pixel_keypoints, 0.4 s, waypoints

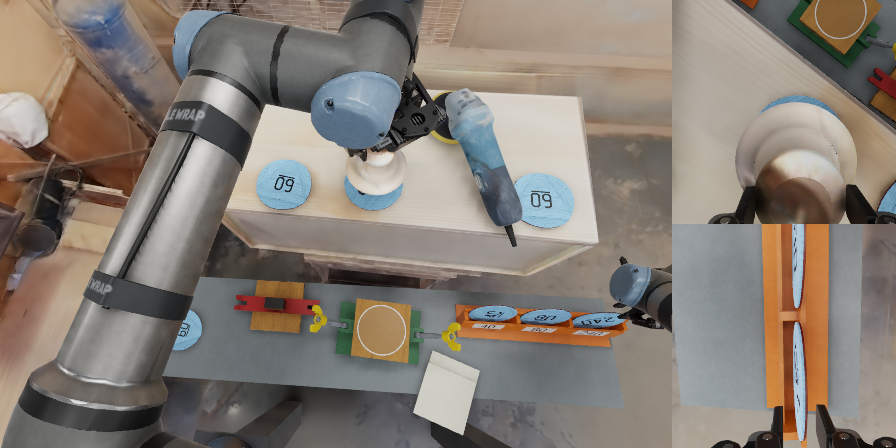R 715 217 878, 2 53 85, 8 -85 53, 26. L 75 -137 619, 8 33 94, -86 50 -11, 64. Camera 1770, -3 -35 -94

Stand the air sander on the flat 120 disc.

R820603500786641502781618498 L543341561531410554551393547
